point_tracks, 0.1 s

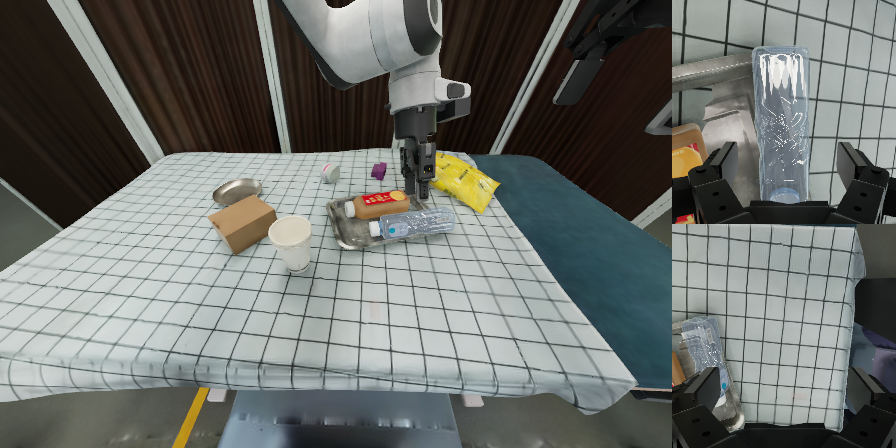R 242 -103 189, 2 75 66, -3 66 -75, 85. L 167 -66 445, 13 95 30, -2 30 -95, 68. Camera 357, -2 -74 -67
0: (800.1, -149.5, 0.110)
1: (562.8, 96.0, 0.229)
2: (678.4, 126.9, 0.150)
10: (414.7, 130.4, 0.409)
11: (423.7, 196.1, 0.403)
12: (409.4, 189.2, 0.487)

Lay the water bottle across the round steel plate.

10: (414.3, 159.4, 0.424)
11: (424.1, 222.9, 0.420)
12: (409.1, 211.4, 0.503)
